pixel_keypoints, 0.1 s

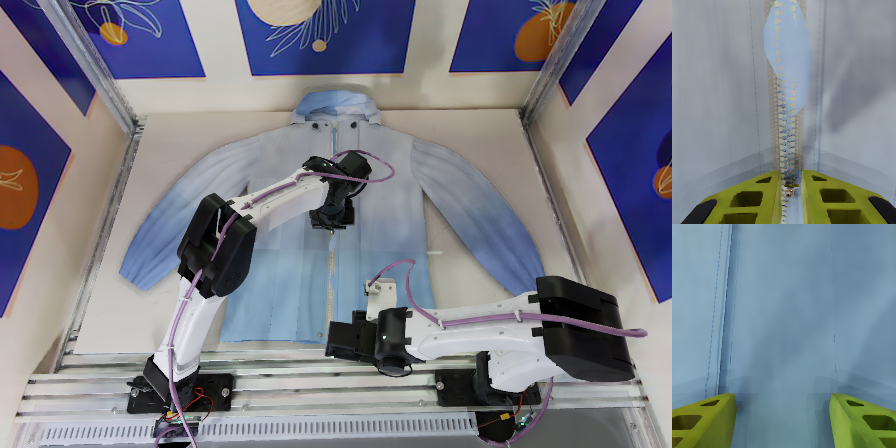R 82 199 826, 0 -5 100, 100 1 0, 45. L -7 0 956, 2 31 95, 100 0 -2, 7. Camera 857, -1 -51 -86

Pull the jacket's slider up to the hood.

R551686435531669444558668443 L494457520500469524492469523
